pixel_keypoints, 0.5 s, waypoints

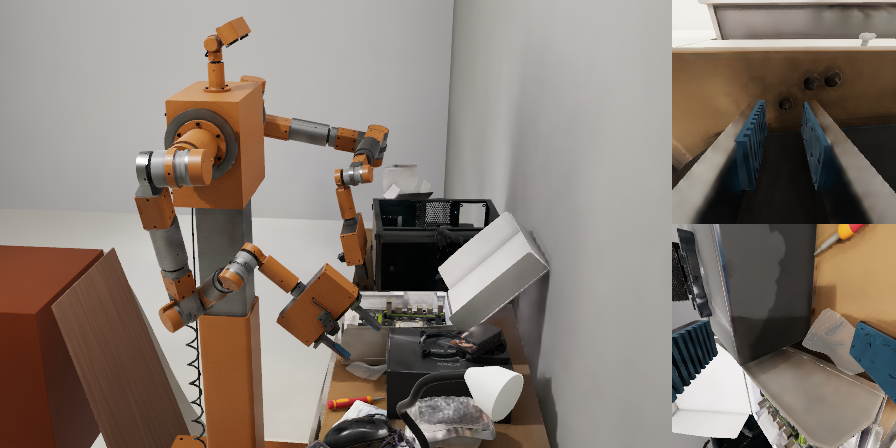R 50 240 1555, 76 63 14, -63 70 33, 88. L 74 145 2016, 22 92 32, 11 -35 93, 23. Camera 862, 0 -94 -34

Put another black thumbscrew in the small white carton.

R480619500 L521529503531585501529593505
